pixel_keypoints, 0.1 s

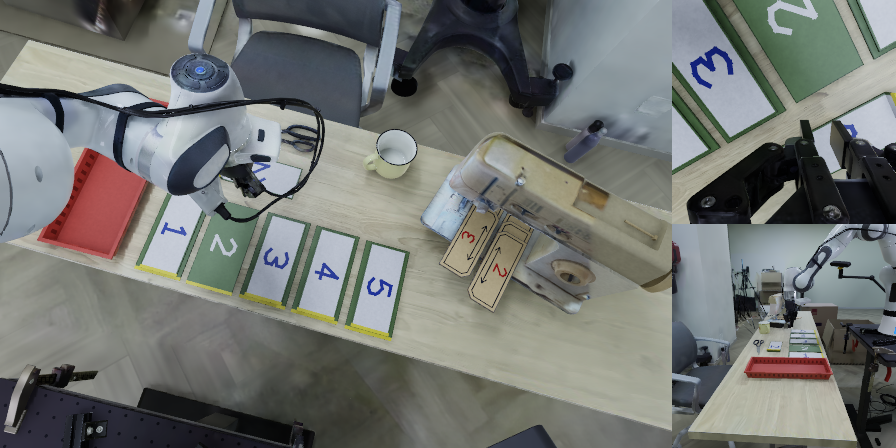R -186 -75 827, -6 33 94, -69 -69 20, 22. Camera 910, 6 -33 -94

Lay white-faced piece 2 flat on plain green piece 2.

R390378514410434512393414512
